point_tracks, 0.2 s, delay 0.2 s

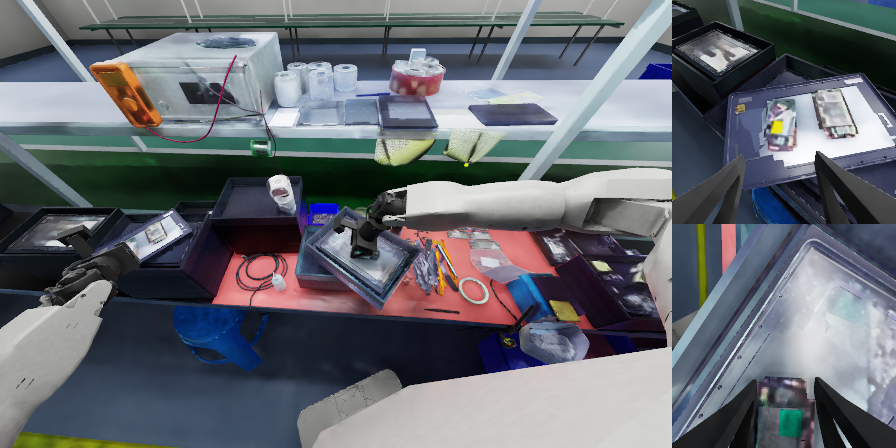R 58 84 692, -38 60 70, 9 -73 68, 45. L -585 84 562, -57 -20 80, 77 -46 44, 57. Base. Head -18 50. Camera 788, -1 -63 -78
0: (372.4, 228.0, 0.608)
1: (353.5, 258.1, 0.670)
2: (354.1, 241.8, 0.714)
10: (100.6, 273.2, 0.467)
11: (132.0, 248.5, 0.579)
12: (96.3, 263.8, 0.546)
base: (0.000, 0.000, 0.000)
head: (-0.314, 0.865)

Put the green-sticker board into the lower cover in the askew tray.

0: (369.3, 226.2, 0.614)
1: (349.9, 257.2, 0.673)
2: (350.9, 237.7, 0.724)
10: (100.8, 273.2, 0.467)
11: (132.3, 248.4, 0.580)
12: (96.2, 263.9, 0.546)
